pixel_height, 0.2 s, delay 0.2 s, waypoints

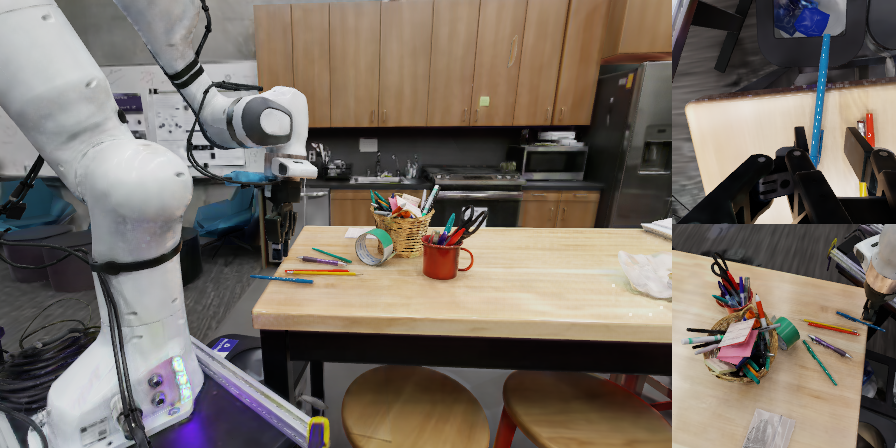R -126 260 710, -9 99 -13, 20 15 97, 34. Camera 323, 0 26 96, 100 1 0

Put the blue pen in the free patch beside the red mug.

R280254062502504497501
